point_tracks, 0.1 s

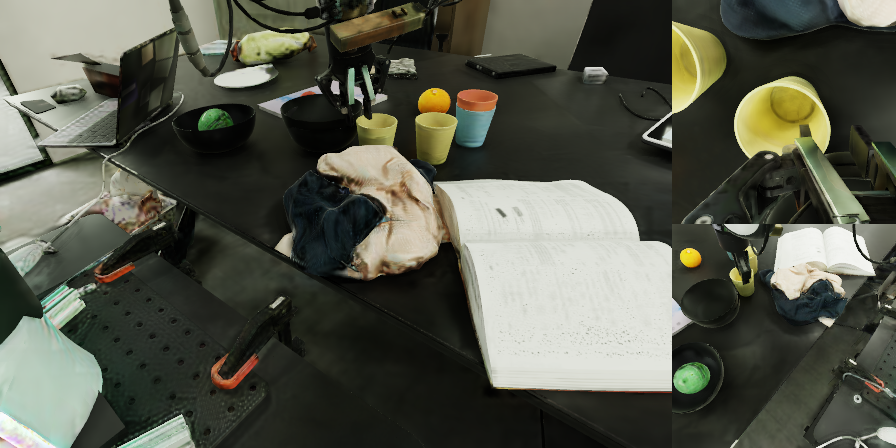R 42 -199 727, 15 76 63, -90 37 -23, 34. Camera 371, -3 -81 -59
0: (350.2, 47.3, 0.651)
1: (371.5, 111.2, 0.733)
2: (345.6, 120.1, 0.721)

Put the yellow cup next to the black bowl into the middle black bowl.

0: (353.1, 61.5, 0.670)
1: (373.4, 122.3, 0.751)
2: (349.6, 130.9, 0.740)
